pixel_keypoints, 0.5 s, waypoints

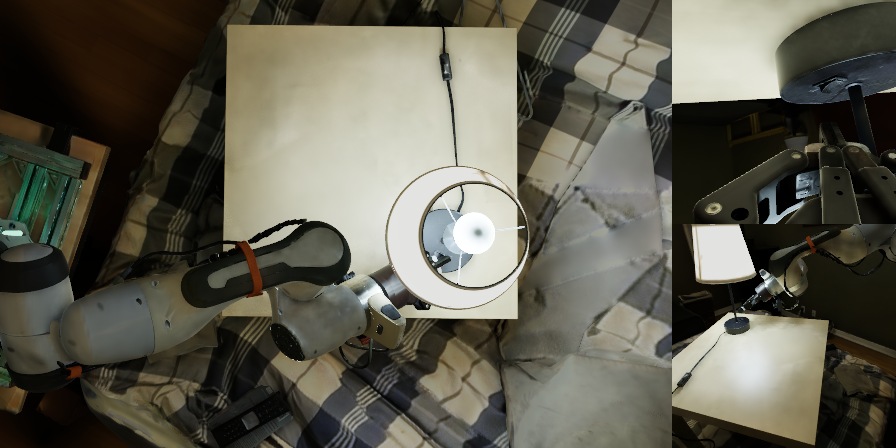R 187 65 1393, 76 -34 55, -34 -93 -11, 0. Camera 1895, 0 -6 -100

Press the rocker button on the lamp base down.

R559591502609558502605543502
